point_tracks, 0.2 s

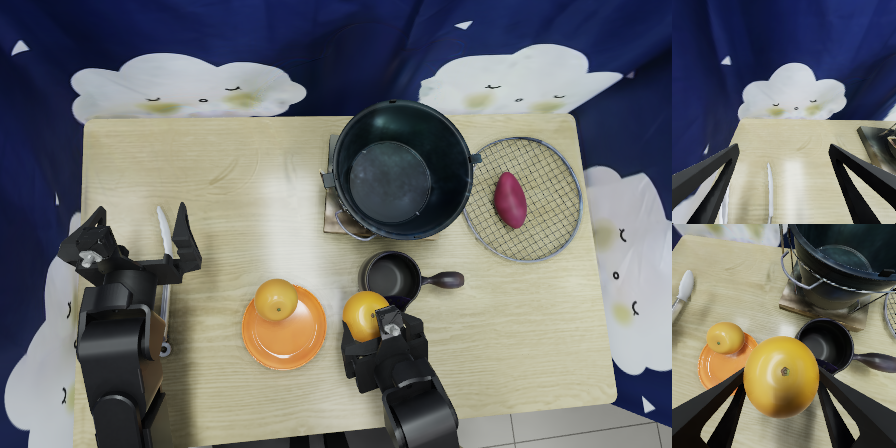R 51 147 583, -29 -49 83, 95 -26 17, 72. L -256 -13 506, -11 -87 49, 99 -6 11, 99. Camera 733, 10 -15 -98
0: (403.3, 386.5, 0.484)
1: (340.8, 329.9, 0.575)
2: (397.1, 311.4, 0.591)
10: (128.1, 301.5, 0.448)
11: (189.2, 211.3, 0.513)
12: (94.5, 216.4, 0.499)

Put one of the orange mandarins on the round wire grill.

0: (432.6, 375.7, 0.476)
1: (374.7, 314.8, 0.569)
2: (415.4, 303.4, 0.580)
10: (128.1, 301.4, 0.448)
11: (189.2, 211.2, 0.513)
12: (94.5, 216.3, 0.499)
